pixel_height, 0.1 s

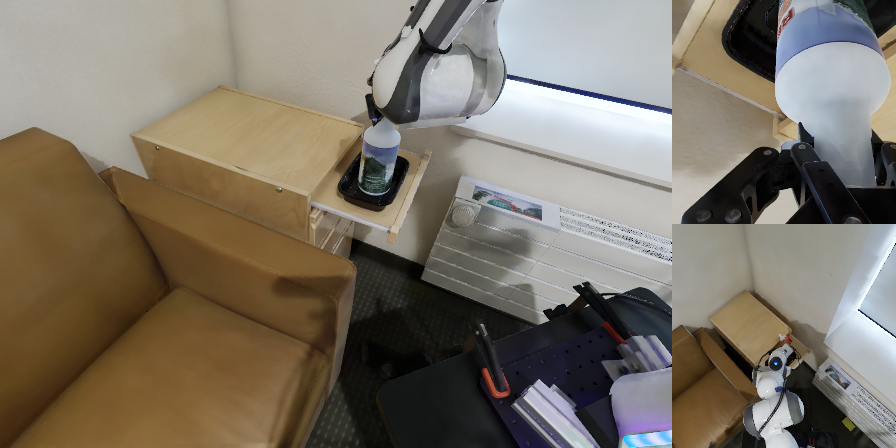R 131 347 687, -15 83 53, -96 0 -28, 38. Camera 504, 5 71 71, 100 -6 0

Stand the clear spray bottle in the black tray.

R384120157500500500470
